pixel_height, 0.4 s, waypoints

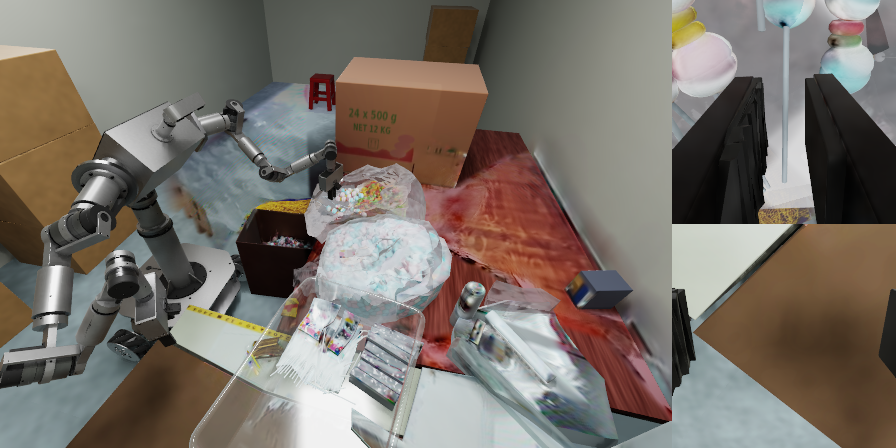R -462 761 443, -4 100 6, 42 7 -91, 72. L -15 881 1270, 2 100 10, -58 9 -81, 14. Camera 968, 1 65 76, 100 -1 0

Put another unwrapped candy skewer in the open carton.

R169329207500500500500 L330195089502499500501
